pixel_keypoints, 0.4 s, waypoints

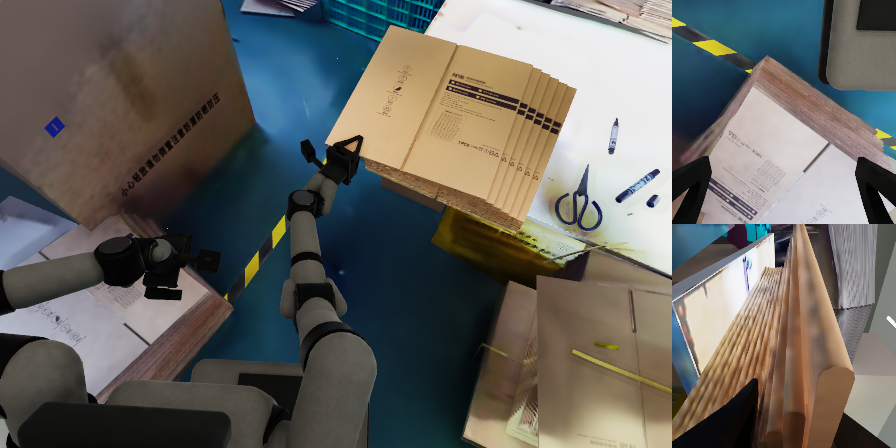R 55 -198 1107, 57 -72 38, 0 -47 -88, 28. L -329 112 954, 4 46 89, -4 89 -45, 89. Camera 1415, -3 -44 -90

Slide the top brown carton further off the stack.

R484442483513390463513383484 L319519523349590515351526517
